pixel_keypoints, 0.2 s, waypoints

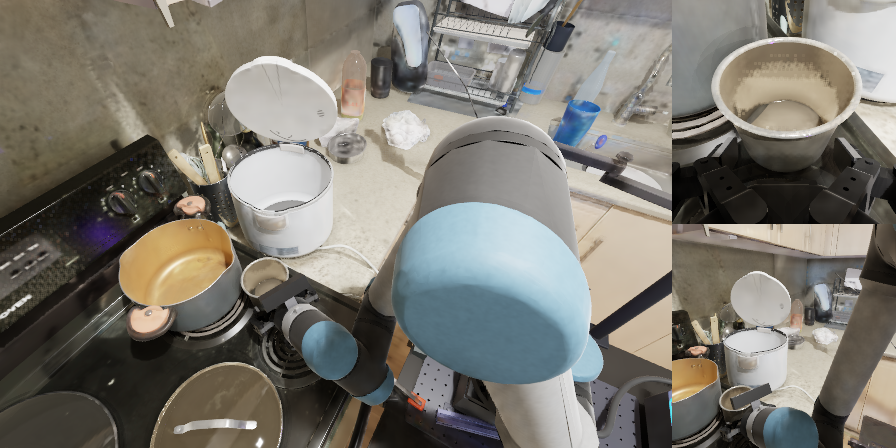R -137 174 727, -46 -6 88, 81 -44 39, 85. Camera 885, 0 -66 -75

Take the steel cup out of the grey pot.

R459638507421630508459596504
